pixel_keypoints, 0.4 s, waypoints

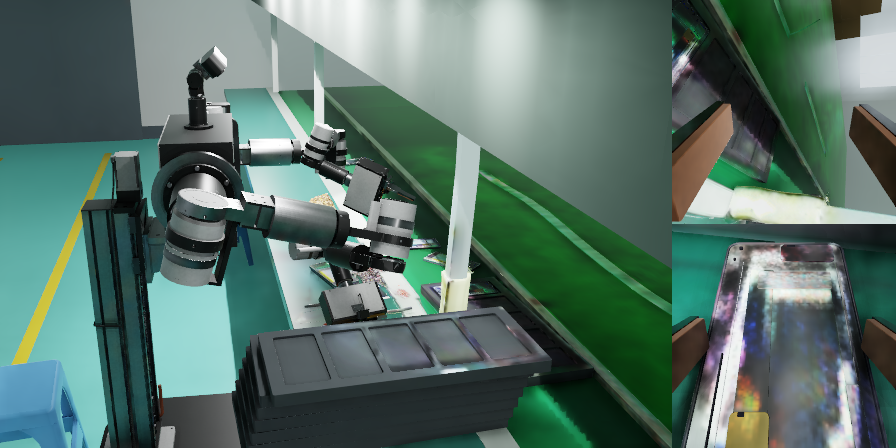R 78 295 1691, 31 83 -47, -93 14 -35, 73. L 189 -47 1960, 89 42 -18, 26 -78 -57, 55. Camera 878, 0 -94 -34

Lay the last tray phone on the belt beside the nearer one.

R517622500552684501514696499 L530446500576455499566492501
